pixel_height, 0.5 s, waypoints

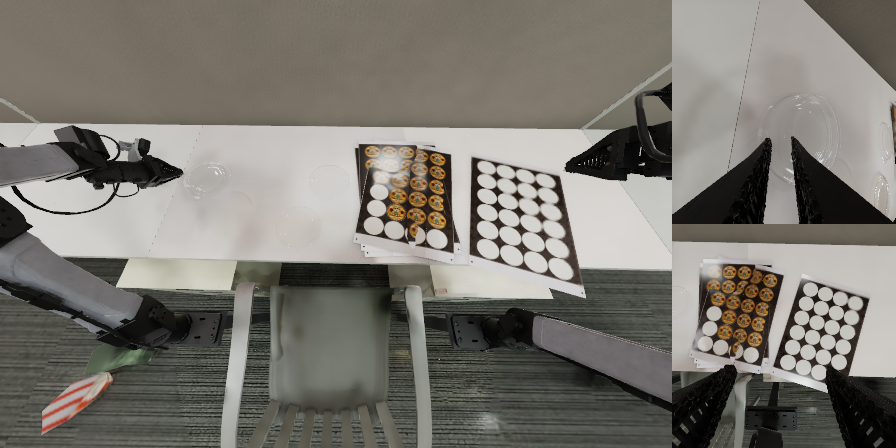R 447 247 217, 0 88 48, 100 0 -1, 94. L -531 508 410, 36 74 57, 86 -50 12, 23. Camera 562, 0 91 40, 100 0 0

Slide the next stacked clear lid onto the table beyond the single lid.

L179174046499498500499
